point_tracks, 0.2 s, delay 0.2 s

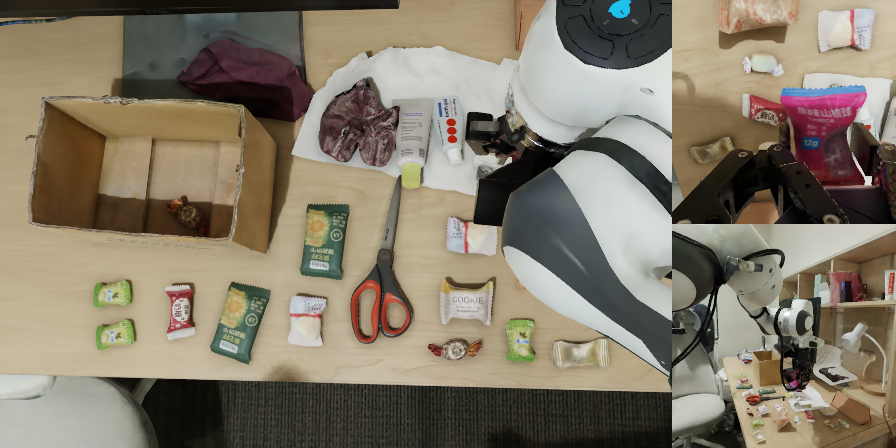R 200 -71 737, 12 14 98, -99 -10 13, 50. Camera 868, -15 -17 -97
0: (549.1, 122.8, 0.619)
1: (563.4, 158.7, 0.733)
2: (494.7, 152.8, 0.742)

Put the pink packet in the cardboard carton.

0: (470.2, 121.6, 0.610)
1: (496.6, 157.0, 0.723)
2: (427.5, 149.2, 0.732)
